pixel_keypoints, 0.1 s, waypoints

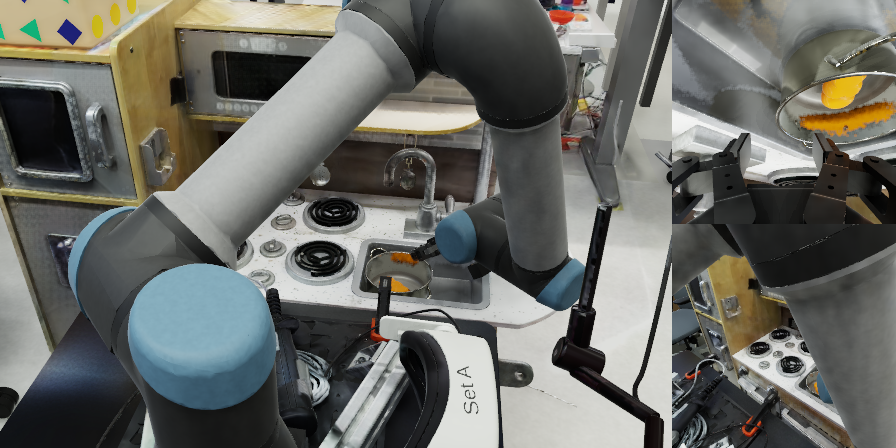R 178 47 1270, -45 28 85, -77 36 -53, 50. Camera 786, 0 -83 -56

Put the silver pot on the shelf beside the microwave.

R629510500605525501578547499
